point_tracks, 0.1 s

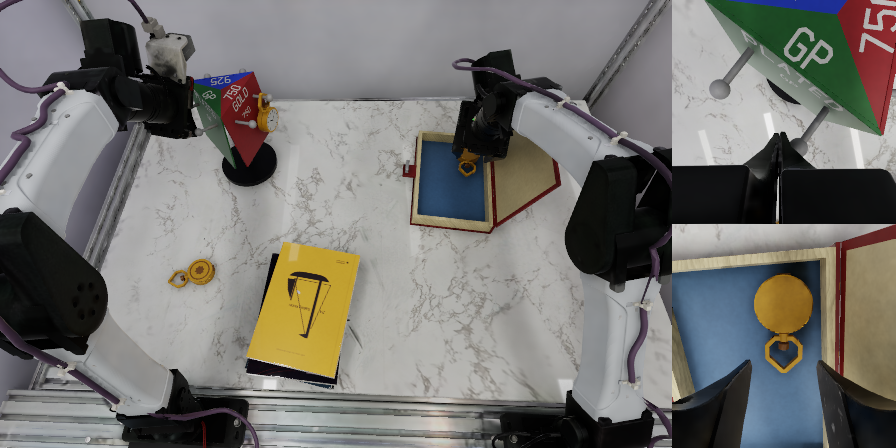R 293 -151 802, 16 -1 99, 97 18 -16, 52. L -265 -177 692, 19 -23 96, 97 20 -15, 0. Camera 704, -5 -48 -87
0: (485.9, 142.0, 0.684)
1: (455.6, 150.9, 0.808)
2: (490.2, 156.0, 0.797)
10: (149.5, 126.9, 0.577)
11: (197.8, 129.3, 0.690)
12: (188.0, 127.5, 0.693)

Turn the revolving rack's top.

0: (485.9, 142.0, 0.684)
1: (455.9, 151.0, 0.808)
2: (490.0, 156.0, 0.797)
10: (166.4, 130.1, 0.564)
11: (205.2, 128.7, 0.678)
12: (194.5, 128.4, 0.680)
